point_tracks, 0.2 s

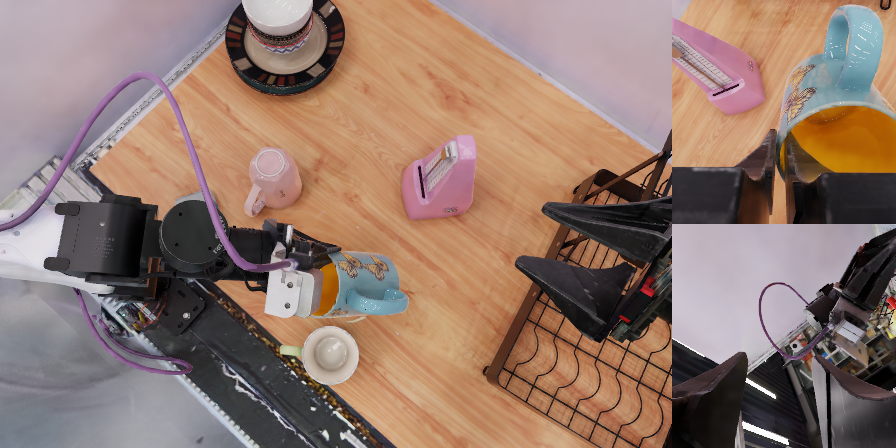R 170 11 355, -71 -52 48, -17 78 60, 46. L -5 37 551, 93 9 34, -13 98 12, 5. Camera 763, 0 -25 -97
0: (714.7, 333.8, 0.298)
1: (568.0, 204.8, 0.335)
2: (530.1, 267.9, 0.375)
10: (234.3, 247.3, 0.510)
11: (330.5, 263.8, 0.553)
12: (333.2, 243.9, 0.550)

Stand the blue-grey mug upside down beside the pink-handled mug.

0: (643.3, 320.2, 0.324)
1: (501.5, 215.6, 0.364)
2: (477.3, 279.5, 0.398)
10: (220.3, 218.9, 0.486)
11: (327.9, 237.8, 0.495)
12: (329.7, 220.5, 0.491)
